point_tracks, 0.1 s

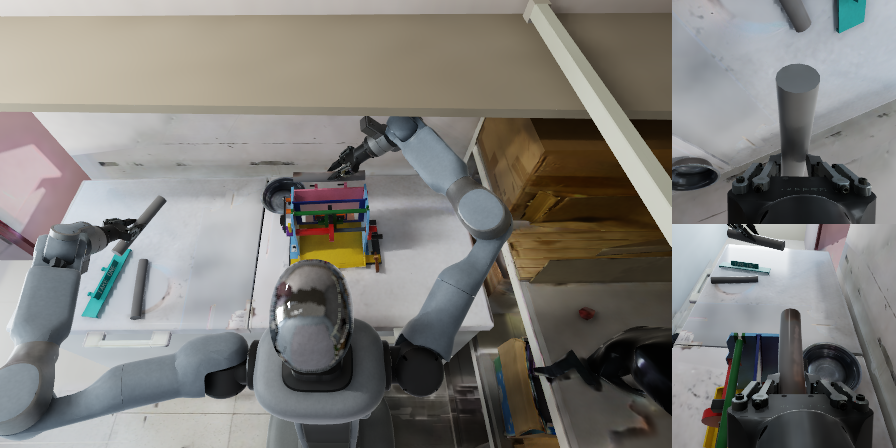R -21 -159 1132, -71 38 60, -3 -86 51, 31. L -634 -3 1130, 11 -23 97, -90 -43 0, 29. Camera 1177, -1 -56 -83
0: (357.2, 156.6, 1.061)
1: (329.8, 181.1, 1.120)
2: (329.5, 168.8, 1.145)
10: (112.9, 232.3, 1.013)
11: (132.9, 219.8, 1.130)
12: (146.6, 226.3, 1.130)

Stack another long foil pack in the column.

0: (355.9, 163.2, 1.065)
1: (329.0, 187.6, 1.122)
2: (328.5, 177.0, 1.146)
10: (123.2, 228.3, 1.011)
11: (145.2, 216.5, 1.128)
12: (156.5, 222.8, 1.126)
